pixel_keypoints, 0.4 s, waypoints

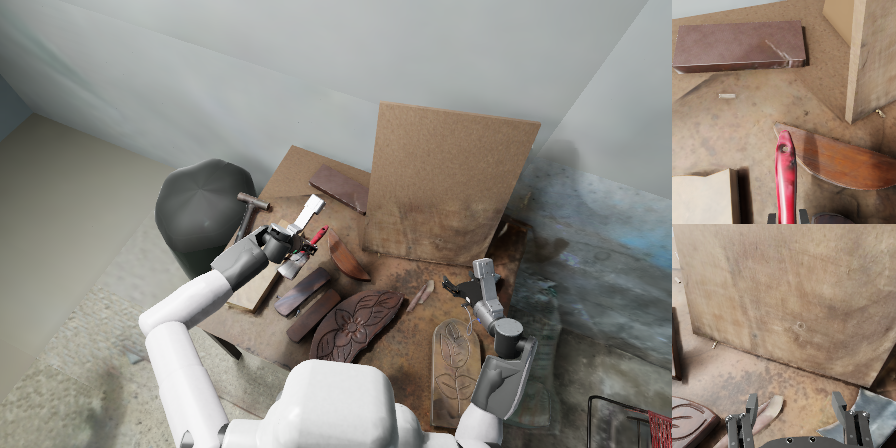R 356 156 1147, -17 -41 89, 98 -16 11, 70. L -82 67 1265, 27 8 96, 81 52 -27, 21. Camera 1260, 2 -49 -87

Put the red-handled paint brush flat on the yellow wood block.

L437505531454510533449506527
